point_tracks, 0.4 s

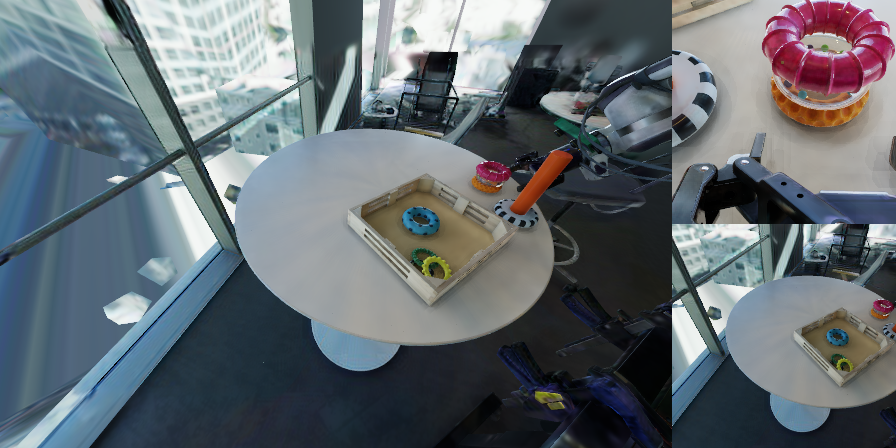R 560 -139 732, -82 37 43, 4 -72 70, 88. Camera 449, 1 -70 -72
0: (556.0, 162.8, 0.681)
1: (518.4, 191.2, 0.695)
2: (502.0, 171.6, 0.770)

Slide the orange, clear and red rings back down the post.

0: (545.5, 165.3, 0.686)
1: (508.3, 193.4, 0.700)
2: (493.1, 173.8, 0.775)
